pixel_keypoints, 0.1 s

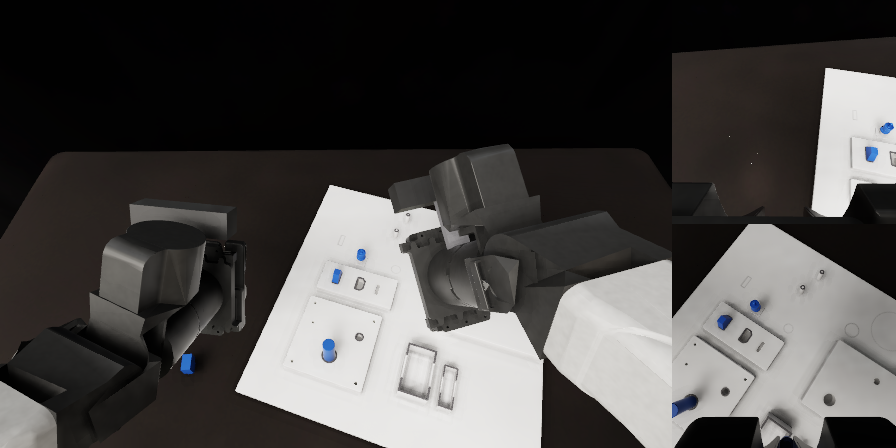R 120 107 473, -10 15 98, 96 -23 13, 9. L -137 89 508, 11 -27 96, 99 10 -8, 33. Camera 559, -1 -59 -80

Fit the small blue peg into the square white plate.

R606631509558630504573622504 L326708486398632492354624492
